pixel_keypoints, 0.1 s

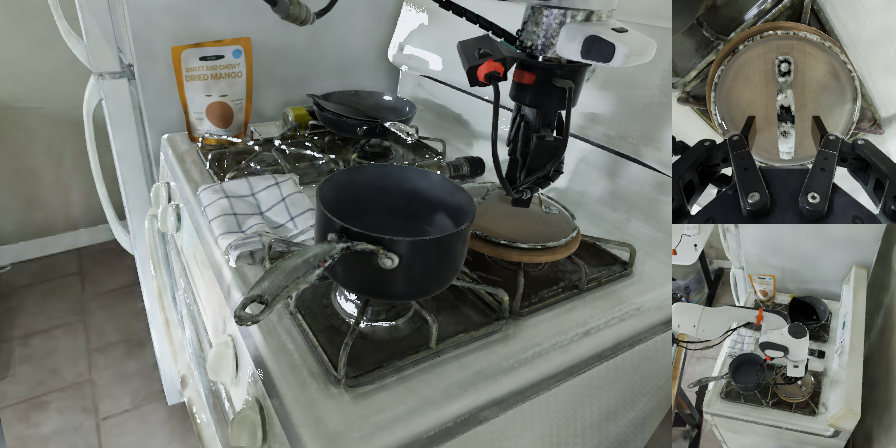R 234 -44 587, -4 85 52, 16 -51 84, 55. Camera 349, 4 -85 -52

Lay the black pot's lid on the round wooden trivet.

R705309500685468499674426504
